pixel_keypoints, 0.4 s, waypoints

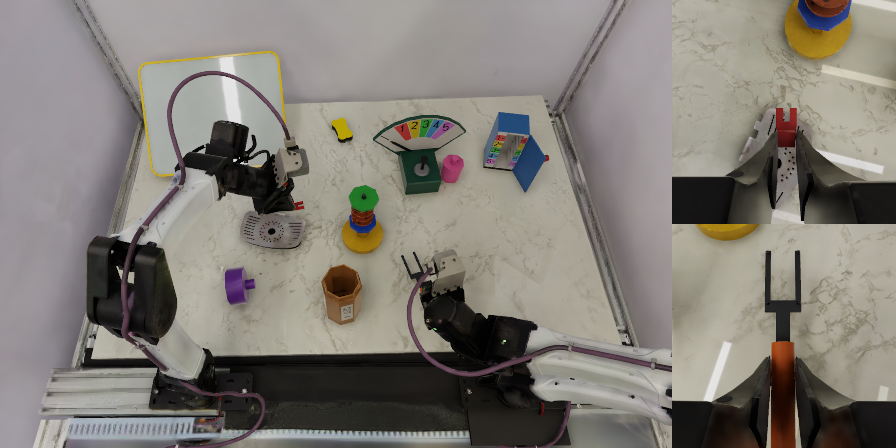R 188 145 941, -24 -46 86, 95 -27 12, 18. L -95 -47 964, 75 13 65, 26 85 -46, 13. Camera 963, -3 -50 -87

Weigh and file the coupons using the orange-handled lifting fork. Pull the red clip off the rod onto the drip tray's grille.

R618664500587608501596604499 L390482554439494556437483548
